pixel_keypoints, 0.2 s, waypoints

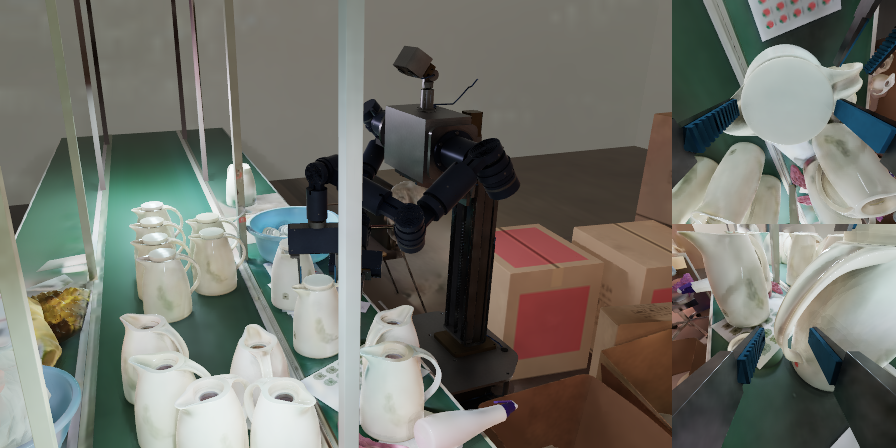R 47 205 1735, -11 69 -71, -99 -5 11, 42. L -50 152 1659, 0 94 35, 100 -3 6, 92. Camera 926, 0 -94 -34

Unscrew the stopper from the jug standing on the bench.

R520560499529606498505604499 L482523502502584493463579510
